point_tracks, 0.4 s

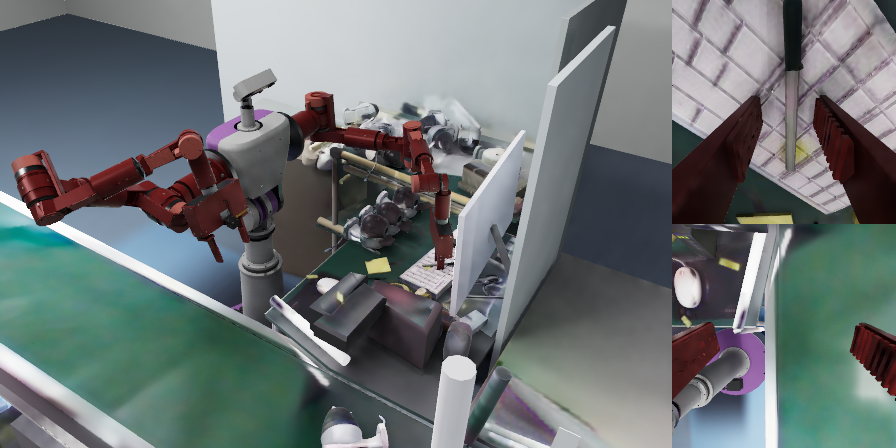R -267 61 1560, 27 88 39, -56 47 -68, 92. L 330 121 1939, 5 82 57, 3 56 -82, 34. Camera 1229, 0 -83 -56
0: (215.8, 205.9, 1.513)
1: (246.5, 237.0, 1.598)
2: (217.0, 258.8, 1.522)
10: (441.1, 231.3, 1.871)
11: (440.7, 267.3, 1.917)
12: (437.8, 256.9, 1.962)

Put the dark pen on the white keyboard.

10: (435.8, 225.3, 1.853)
11: (435.5, 261.7, 1.899)
12: (432.7, 251.2, 1.944)
